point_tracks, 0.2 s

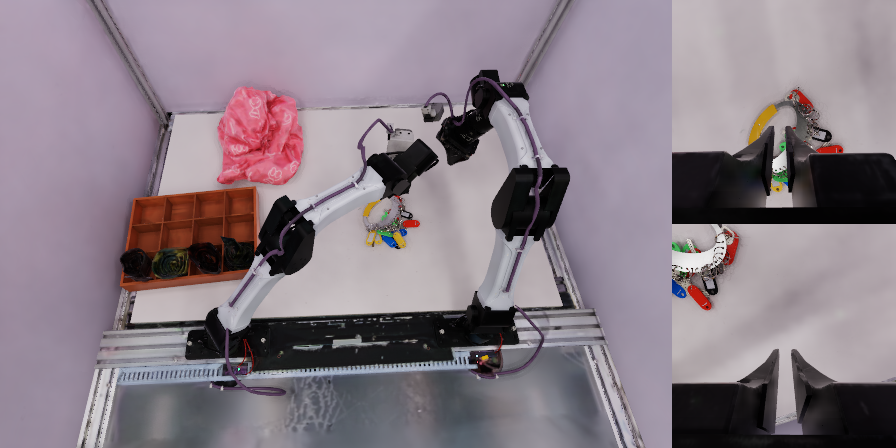R 307 -177 995, -38 27 89, 43 -79 43, 16. L 142 -110 999, 5 -28 96, 100 9 -3, 12. Camera 947, 0 -47 -89
0: (483.3, 136.6, 0.888)
1: (448.6, 162.8, 0.987)
2: (452.6, 153.3, 1.002)
10: (393.1, 192.2, 0.884)
11: (394.8, 183.8, 0.999)
12: (382.8, 182.7, 0.999)

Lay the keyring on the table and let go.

0: (483.3, 136.6, 0.888)
1: (448.6, 162.9, 0.987)
2: (452.6, 153.3, 1.002)
10: (393.4, 192.4, 0.887)
11: (394.9, 184.2, 1.002)
12: (383.0, 183.1, 1.003)
